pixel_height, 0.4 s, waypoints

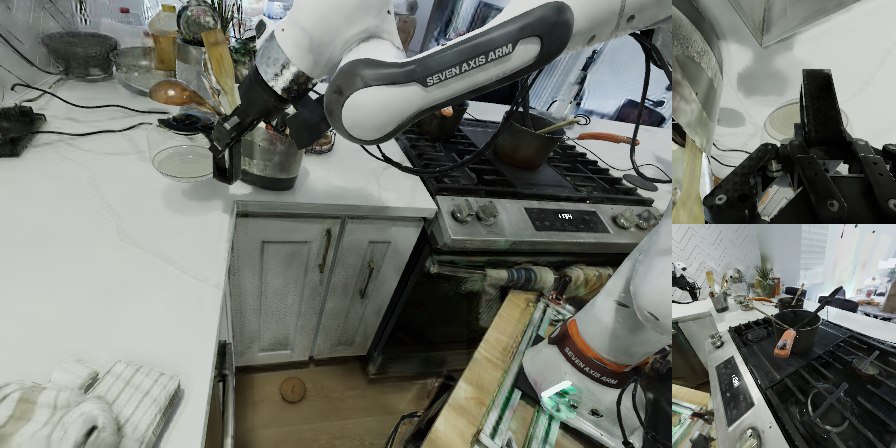R -154 283 527, -56 81 17, -31 -2 -95, 30. Camera 451, 10 63 77, 99 -16 0

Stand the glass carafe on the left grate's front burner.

R326150195501508497470
